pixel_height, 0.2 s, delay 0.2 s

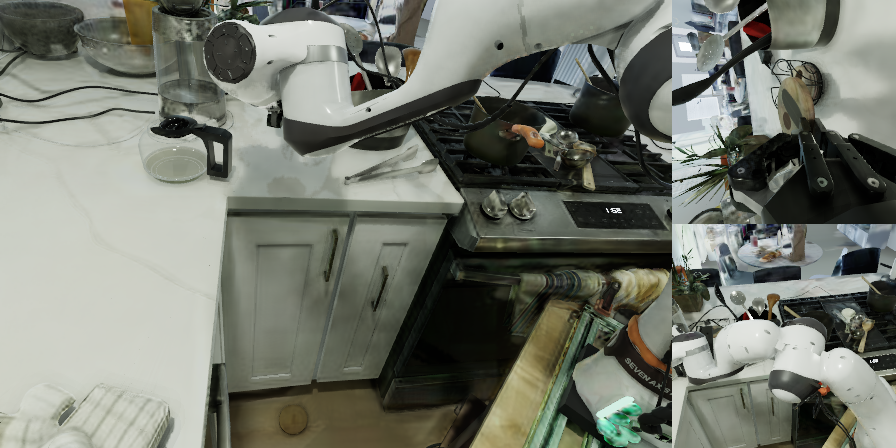R -54 310 770, 15 47 87, -5 88 -47, 12. Camera 445, 9 63 77, 99 -15 0

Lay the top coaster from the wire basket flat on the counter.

R280119112497501503488
